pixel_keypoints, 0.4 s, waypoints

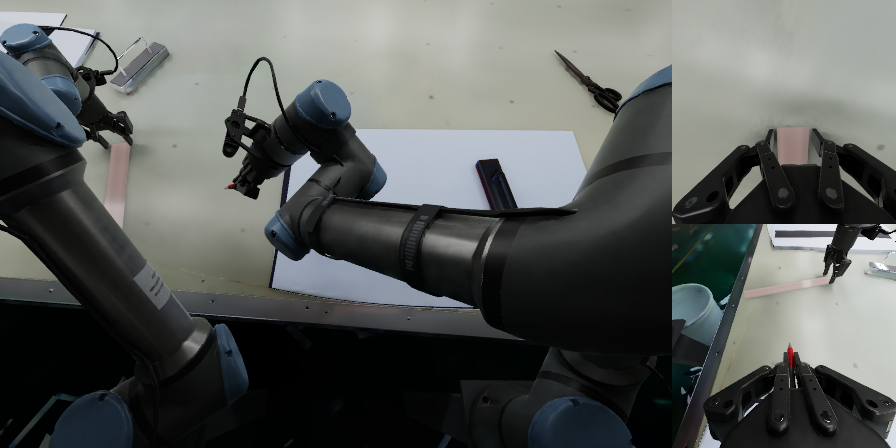R -208 -86 709, -64 30 71, 5 -90 43, 10. L -605 -225 921, 0 43 90, 98 -17 8, 60. Camera 748, 0 -43 -90

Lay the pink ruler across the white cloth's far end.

R431404500402446503405434497 L257334506300378505271385505
